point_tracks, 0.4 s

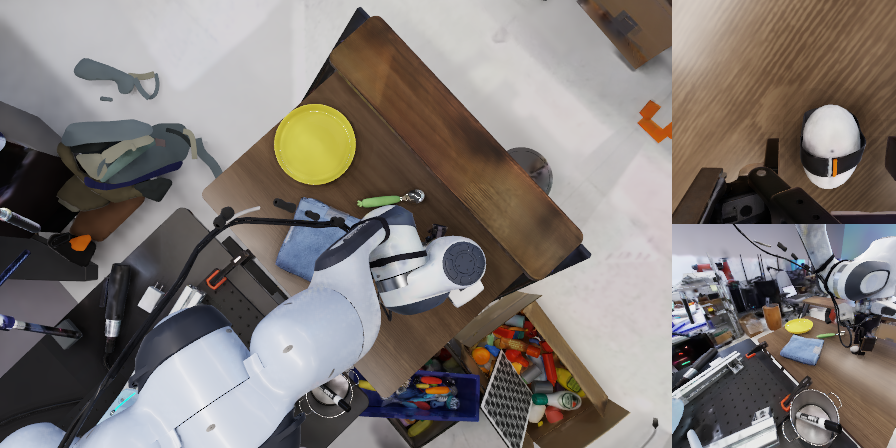R 200 77 1116, 0 5 100, 17 -98 5, 68. Camera 1145, 0 -5 -100
0: (437.2, 260.1, 0.996)
1: (423.3, 278.5, 1.114)
2: (429.6, 239.3, 1.118)

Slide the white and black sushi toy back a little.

0: (443.9, 260.3, 0.940)
1: (427.5, 284.4, 1.057)
2: (435.8, 234.3, 1.062)
